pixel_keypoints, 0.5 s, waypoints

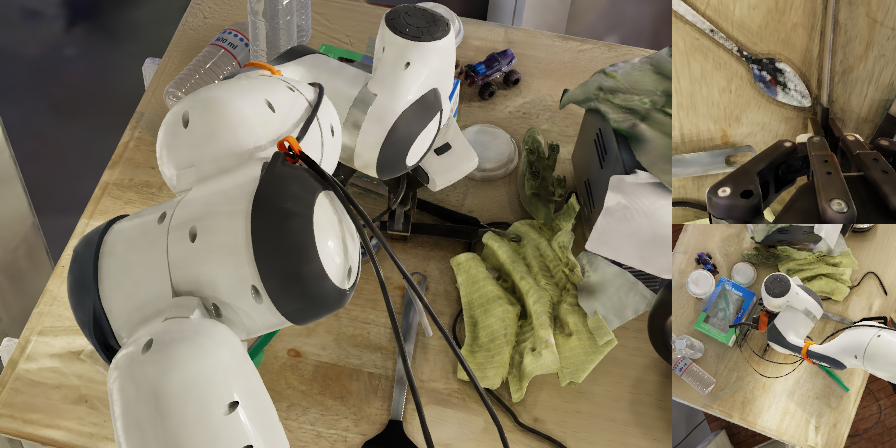R 81 5 1418, 0 62 79, 14 -78 61, 8. Camera 1134, 0 -62 -79

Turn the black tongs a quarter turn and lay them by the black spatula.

R570379477564486480566467477
